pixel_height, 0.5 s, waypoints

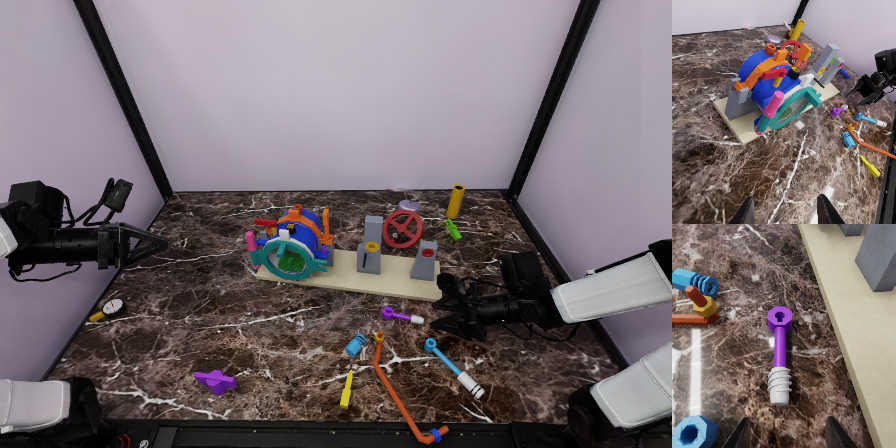R 200 599 405, -81 52 26, 29 -2 96, 43. L -338 413 443, 83 38 41, 55 -41 -72, 39. Camera 634, -1 65 76, 100 2 0

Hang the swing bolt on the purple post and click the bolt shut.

R435316032499500501501 L159243220500500501501
